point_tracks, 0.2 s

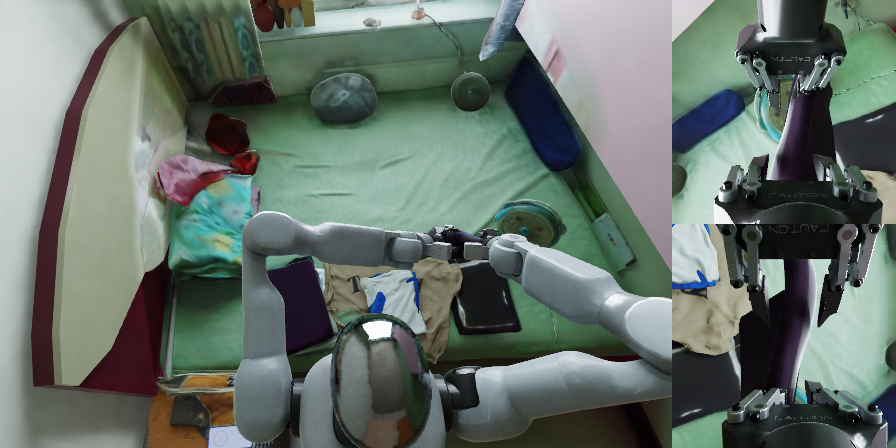R 456 46 1099, 17 -11 98, 2 -99 -12, 21. L 385 47 1100, 72 -7 69, -1 99 11, 50. Camera 1462, -2 -49 -87
0: (490.6, 245.1, 0.981)
1: (479.9, 244.9, 1.101)
2: (480.7, 232.2, 1.097)
10: (437.8, 243.0, 1.017)
11: (457.1, 249.8, 1.104)
12: (458.3, 228.0, 1.096)

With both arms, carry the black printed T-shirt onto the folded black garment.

0: (490.6, 245.2, 0.982)
1: (480.3, 241.8, 1.101)
2: (480.7, 235.5, 1.098)
10: (431.2, 243.8, 1.000)
11: (451.4, 250.6, 1.087)
12: (452.5, 228.4, 1.079)
